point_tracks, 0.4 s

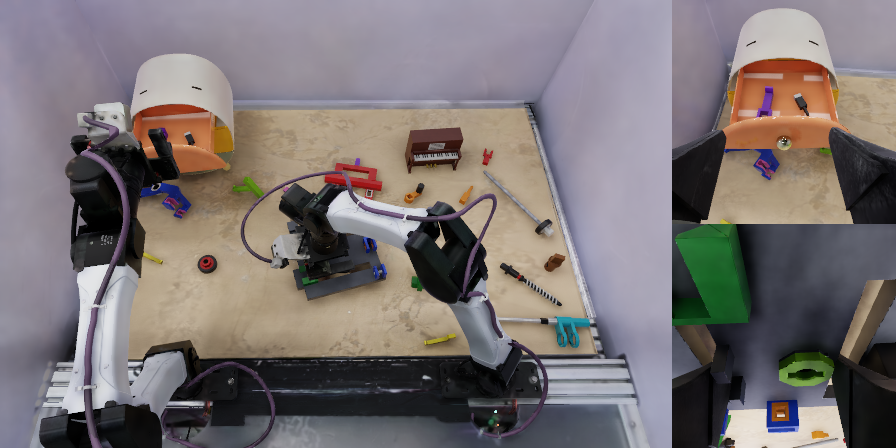R 6 71 1028, -3 44 90, -28 -87 42, 76. L -348 -136 796, -12 -79 60, 99 -11 6, 86. Camera 966, 0 -49 -87
0: (340.9, 232.5, 0.921)
1: (344.6, 273.7, 1.008)
2: (333.0, 236.2, 1.048)
10: (131.2, 198.7, 0.724)
11: (171.4, 144.8, 0.799)
12: (111.1, 150.7, 0.793)

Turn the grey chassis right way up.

0: (343.8, 233.9, 0.918)
1: (346.8, 268.7, 1.010)
2: (339.8, 247.7, 1.035)
10: (131.2, 198.6, 0.724)
11: (171.2, 144.9, 0.799)
12: (111.4, 150.8, 0.793)
